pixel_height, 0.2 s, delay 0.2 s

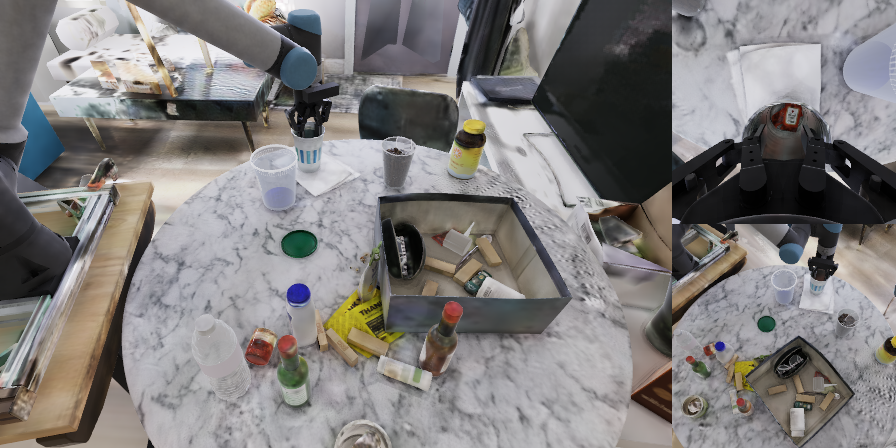R -73 507 903, -1 100 0, -83 -1 -56, 42. Camera 623, 0 69 72, 100 0 0

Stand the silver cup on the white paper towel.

R310134115500500500491
